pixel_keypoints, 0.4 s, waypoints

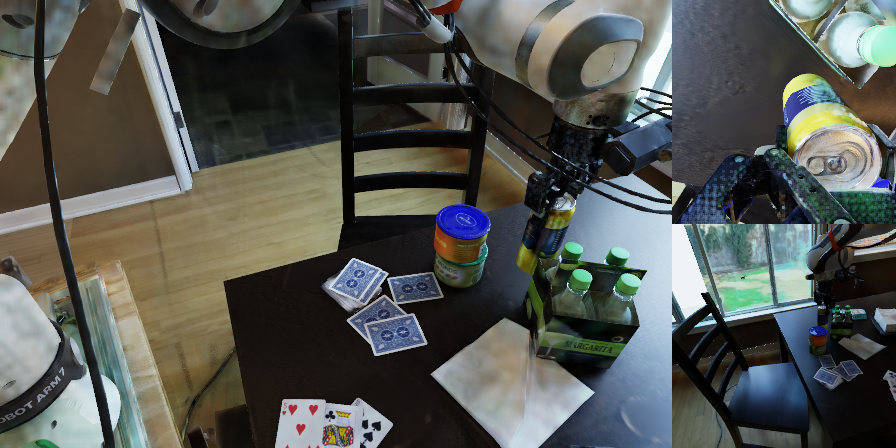R 333 -15 694, 4 76 65, -84 37 -39, 59. Camera 623, -4 -75 -66

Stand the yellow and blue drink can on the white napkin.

R771243321751374331728384356
